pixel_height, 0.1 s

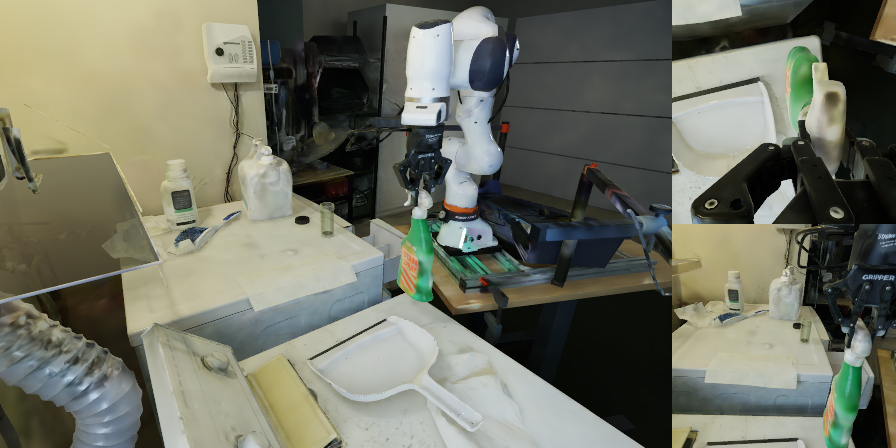R 185 261 752, 2 100 2, 93 -3 37, 28. Camera 482, 0 39 92, 100 1 0

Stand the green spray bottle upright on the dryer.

R427222179498493502472
